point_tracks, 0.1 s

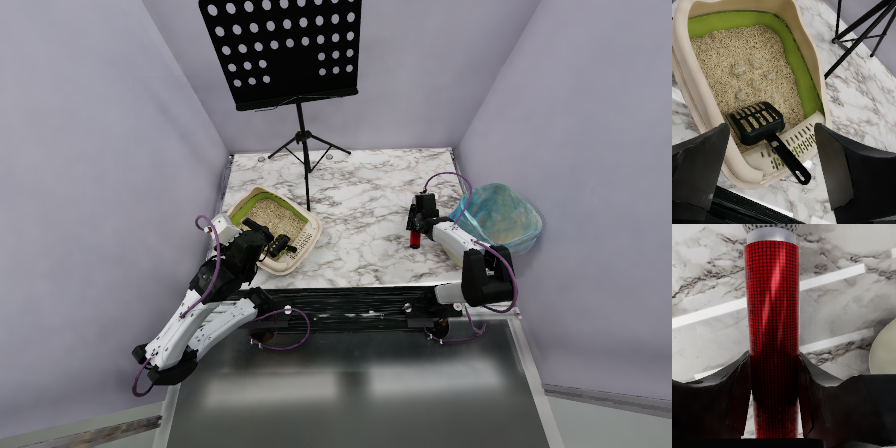R 324 3 1016, 14 -16 98, 98 16 -11, 40. L -256 37 785, -26 -55 79, 76 -62 -19, 84. Camera 961, -2 -47 -88
0: (421.7, 230.2, 0.899)
1: (408.5, 223.5, 1.020)
2: (423.4, 225.8, 1.013)
10: (254.3, 261.6, 0.690)
11: (266.1, 225.7, 0.775)
12: (243.0, 245.9, 0.795)

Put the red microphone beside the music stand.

0: (413.5, 211.9, 0.910)
1: (404.4, 207.3, 1.028)
2: (409.4, 207.7, 1.026)
